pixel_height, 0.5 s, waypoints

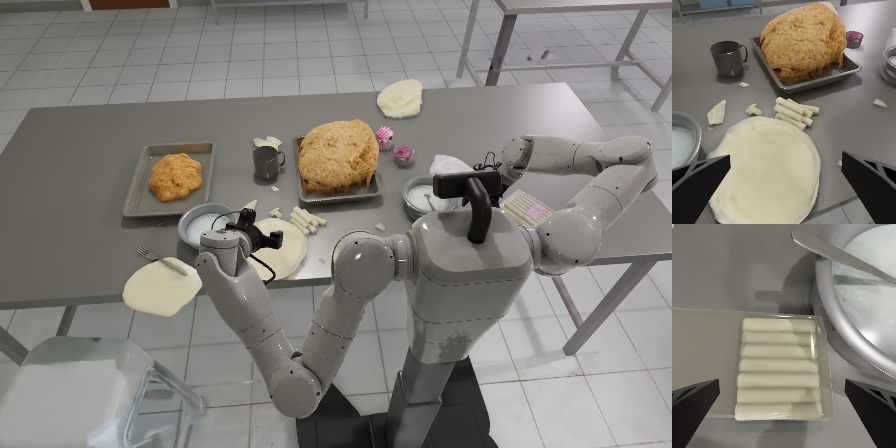R 444 1061 993, -43 90 -10, -23 0 97, 90. L -191 888 770, 21 58 79, 97 -1 -25, 90. Camera 1125, 0 75 67, 100 0 0

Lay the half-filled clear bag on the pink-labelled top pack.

R472215058500497500501
